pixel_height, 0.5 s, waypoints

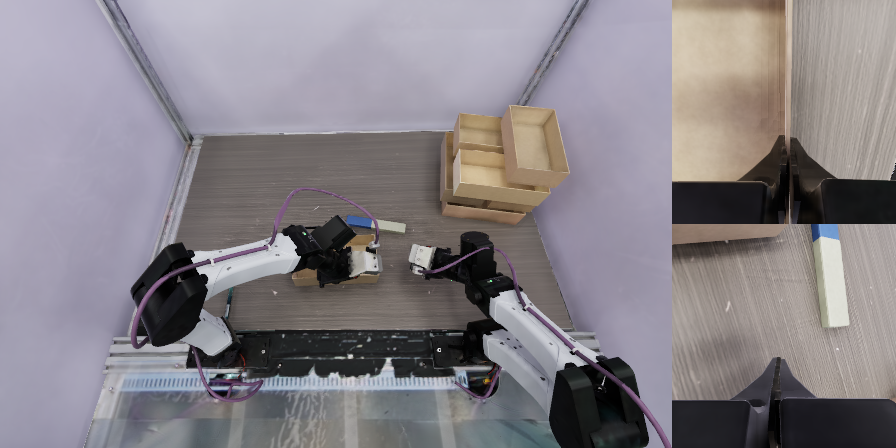R 196 794 347, -70 50 51, 26 -48 84, 0. L -14 797 283, 44 90 1, 4 -1 -100, 3. Camera 856, -2 87 49, 100 3 0

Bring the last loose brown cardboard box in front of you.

R413260054495494501500 L340279059501503498497
